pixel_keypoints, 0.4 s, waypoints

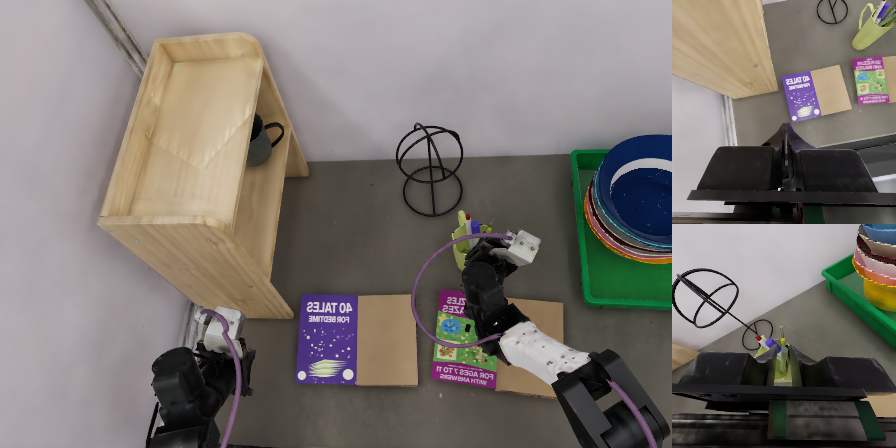R 315 29 1078, 36 -77 53, 90 44 3, 20. L -150 223 918, 30 -45 84, 95 14 -26, 0. Camera 1154, -17 -46 -87

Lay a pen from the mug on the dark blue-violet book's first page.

R641594504643515504663529504 L380767500419693500409690500
